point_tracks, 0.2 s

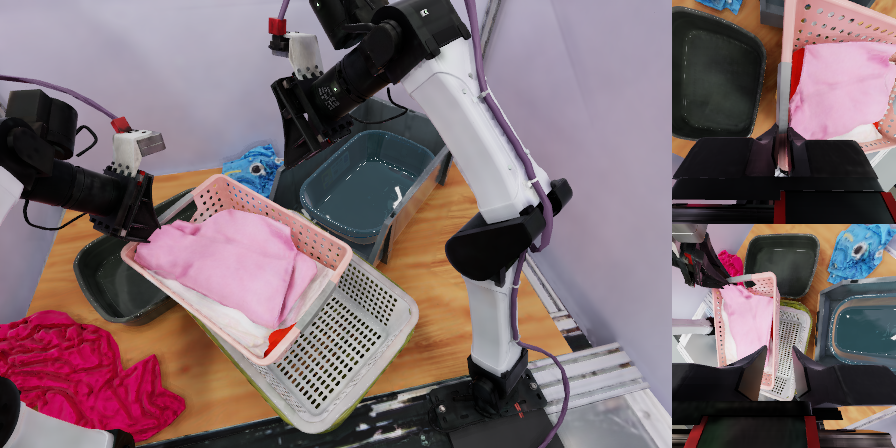R -58 -106 548, -70 30 65, 51 -43 75, 40. L -285 15 581, 49 21 85, 82 23 -53, 10. Camera 717, 0 -65 -76
0: (356.2, 113.8, 0.470)
1: (285.5, 159.5, 0.526)
2: (309.0, 148.1, 0.571)
10: (75.8, 216.2, 0.480)
11: (163.1, 235.9, 0.573)
12: (152.8, 231.4, 0.589)

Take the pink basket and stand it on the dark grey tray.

0: (371.0, 115.8, 0.467)
1: (300.8, 165.5, 0.524)
2: (323.8, 154.1, 0.569)
10: (75.8, 216.2, 0.480)
11: (161.4, 235.2, 0.576)
12: (154.4, 232.1, 0.587)
